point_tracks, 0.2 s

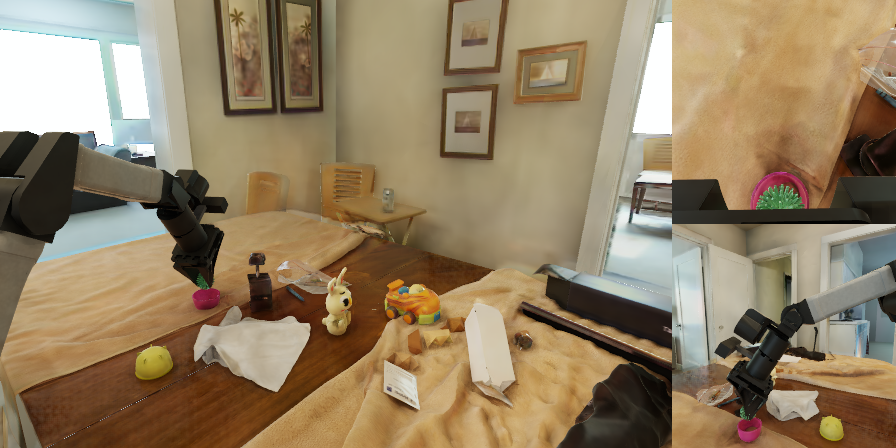R -289 126 847, 13 63 77, 98 5 -20, 26. Camera 437, 0 -96 -29
0: (178.9, 250.2, 0.755)
1: (193.4, 281.2, 0.851)
2: (212.7, 282.9, 0.842)

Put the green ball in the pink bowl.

0: (178.5, 250.6, 0.752)
1: (192.9, 282.3, 0.847)
2: (210.5, 284.0, 0.839)
